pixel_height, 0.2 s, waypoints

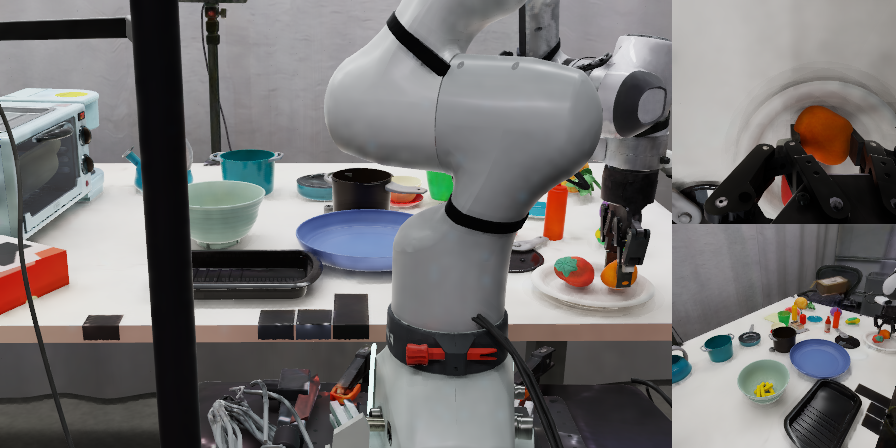R 420 453 1148, 0 100 0, 0 0 -100, 46. Camera 480, 0 31 95, 100 0 0

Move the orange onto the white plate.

R618274028500498500524
